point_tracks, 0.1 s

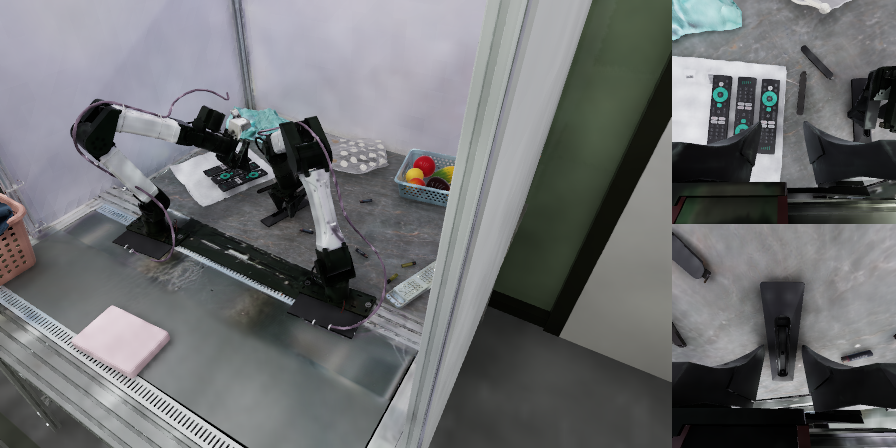R -159 -50 1456, 18 64 75, 70 45 -55, 57. L -316 -201 1499, 57 13 81, 68 47 -56, 70. Camera 902, 0 -77 -64
0: (276.6, 182.7, 1.366)
1: (279.6, 203.6, 1.478)
2: (294.7, 213.9, 1.435)
10: (213.0, 154.7, 1.402)
11: (249.3, 169.2, 1.474)
12: (234.1, 158.8, 1.524)

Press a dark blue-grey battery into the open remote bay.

0: (276.2, 176.3, 1.348)
1: (278.3, 195.9, 1.463)
2: (293.9, 207.4, 1.423)
10: (214.1, 161.5, 1.384)
11: (251.5, 174.7, 1.453)
12: (236.1, 164.1, 1.505)
